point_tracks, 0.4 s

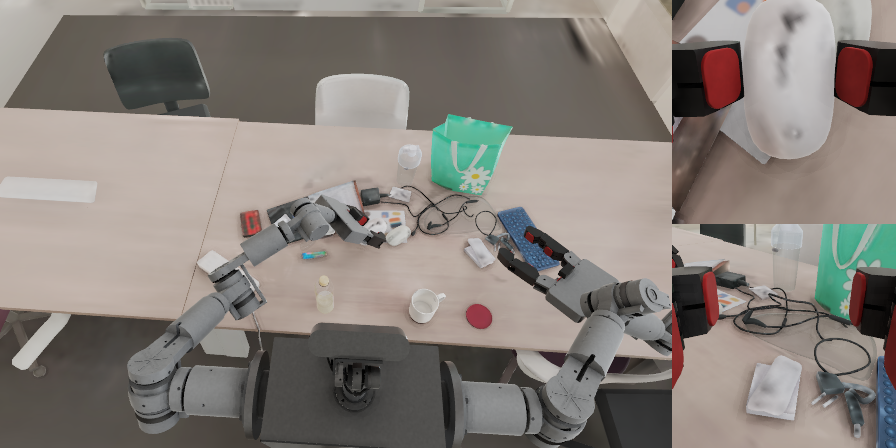R 588 64 1341, -58 -57 58, 80 -52 29, 106. L 132 16 1528, 52 14 85, 54 71 -45, 42. Camera 1364, 0 -54 -84
0: (548.5, 266.9, 1.272)
1: (502.9, 254.1, 1.323)
2: (529.0, 233.4, 1.359)
10: (356.3, 223.8, 1.426)
11: (376.5, 234.3, 1.514)
12: (366.9, 222.4, 1.542)

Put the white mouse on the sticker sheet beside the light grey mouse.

0: (547.6, 267.0, 1.274)
1: (502.1, 254.3, 1.326)
2: (528.2, 233.7, 1.362)
10: (356.2, 227.4, 1.442)
11: (375.4, 236.6, 1.531)
12: (367.4, 226.8, 1.555)
